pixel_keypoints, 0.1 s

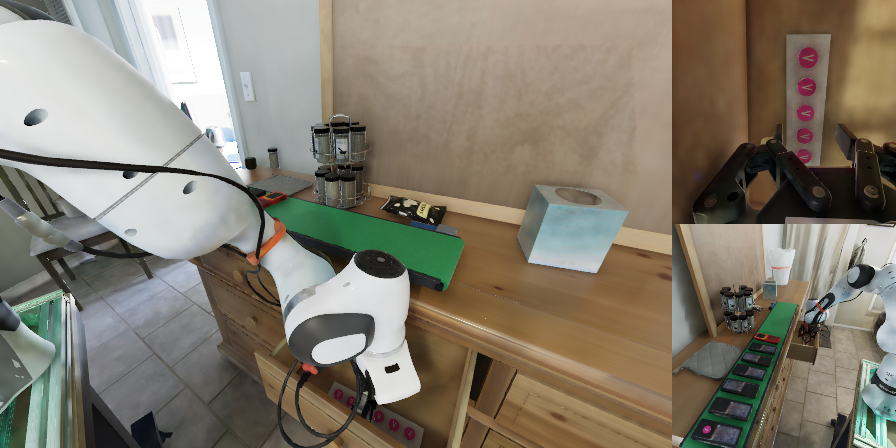R 71 354 512, 3 88 47, 49 -42 76, 60. Camera 335, -4 -88 -47

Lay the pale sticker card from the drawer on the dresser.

R538717511526806506543744514
